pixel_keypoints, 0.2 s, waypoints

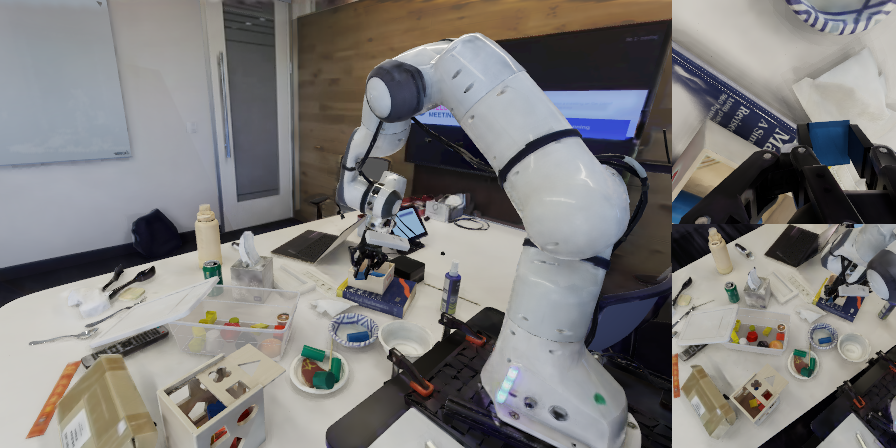R 81 167 1096, -28 92 26, -94 -20 -29, 32. Camera 650, 3 -94 -33

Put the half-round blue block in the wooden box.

R539520525530569525523566537
